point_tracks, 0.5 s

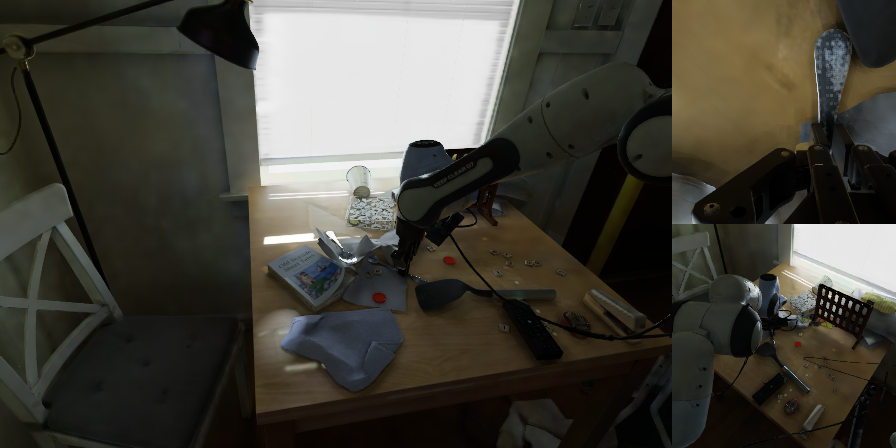R 176 119 1020, -4 85 53, -58 41 -70, 12. Camera 646, 3 -85 -53
0: (410.1, 230.9, 0.957)
1: (406.5, 266.7, 1.031)
2: (400.9, 272.9, 1.009)

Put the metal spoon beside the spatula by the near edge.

0: (409.9, 222.7, 0.957)
1: (408.7, 261.2, 1.024)
2: (405.9, 265.2, 1.009)
